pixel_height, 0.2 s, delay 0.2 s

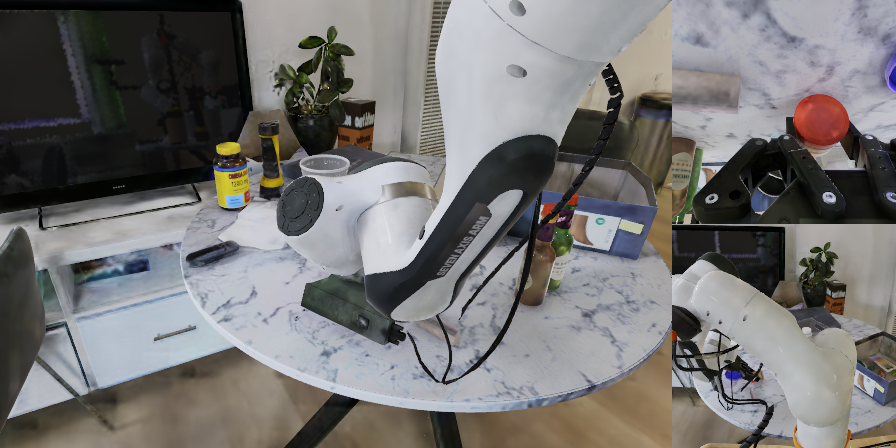R 107 433 609, 42 71 57, -80 0 59, 44. Camera 460, 0 46 89, 100 -1 0

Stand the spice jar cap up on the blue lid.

R397269057500499500460
